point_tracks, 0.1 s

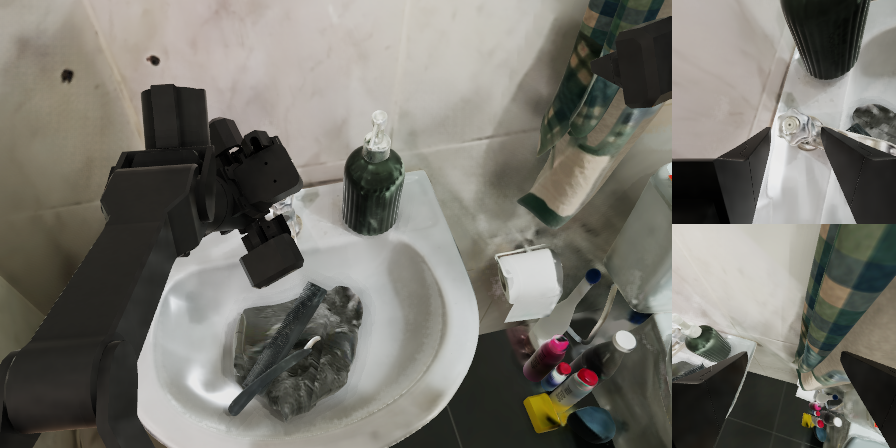R 289 -165 484, -34 -17 93, 89 -38 25, 86. L -78 -27 623, 36 -6 93, 46 88 -12, 45. Camera 579, 0 -55 -84
0: (782.8, 27.7, 0.373)
1: (596.1, 68.7, 0.471)
2: (677.8, 36.4, 0.498)
10: (216.1, 203.7, 0.511)
11: (284.4, 225.2, 0.619)
12: (261.1, 179.1, 0.627)

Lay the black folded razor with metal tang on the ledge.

0: (782.8, 28.0, 0.373)
1: (596.1, 68.7, 0.471)
2: (677.8, 36.4, 0.498)
10: (210.8, 207.3, 0.501)
11: (281.1, 229.4, 0.609)
12: (257.9, 182.6, 0.617)
